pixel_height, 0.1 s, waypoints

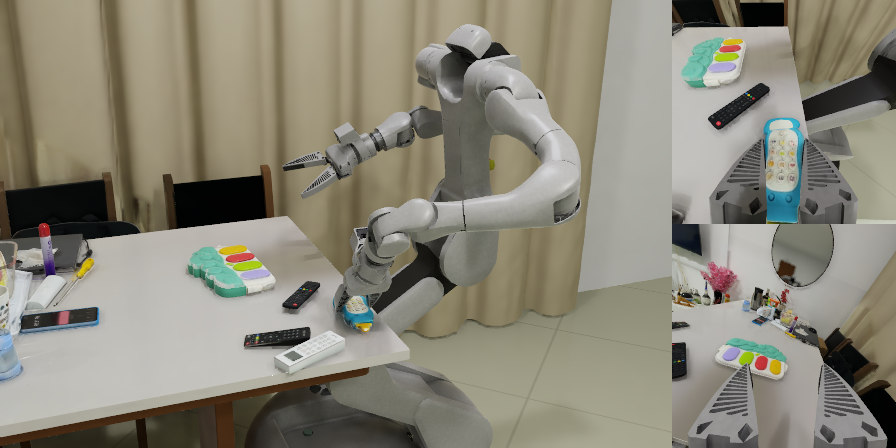R -112 619 2038, -88 36 -30, -43 -34 84, 119. L 42 804 1649, -19 78 60, 95 0 30, 69. Camera 827, 0 34 94, 100 0 0

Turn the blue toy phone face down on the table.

R295181208 L354302028500499500493
